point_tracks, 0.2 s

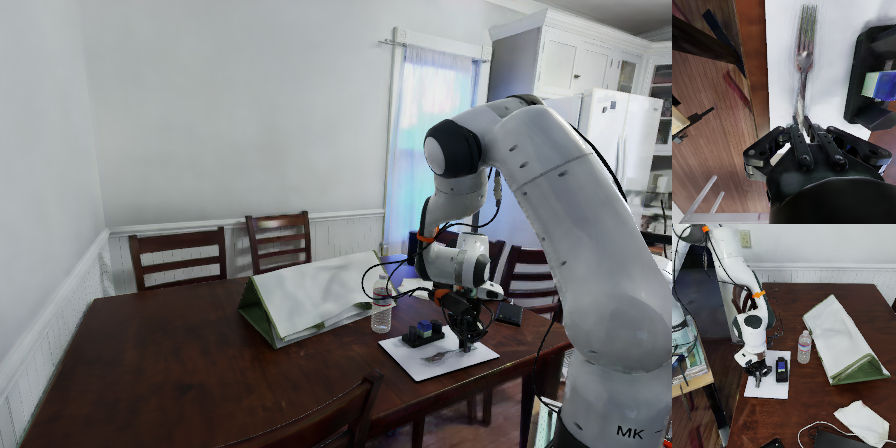R 383 365 998, 0 98 19, -40 -17 90, 17. Camera 588, 2 -98 -21
0: (467.7, 308.9, 0.976)
1: (469.4, 349.7, 0.982)
2: (460.2, 343.6, 1.014)

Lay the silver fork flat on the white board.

0: (468.3, 309.7, 0.983)
1: (466.8, 348.4, 0.999)
2: (461.8, 344.9, 1.017)
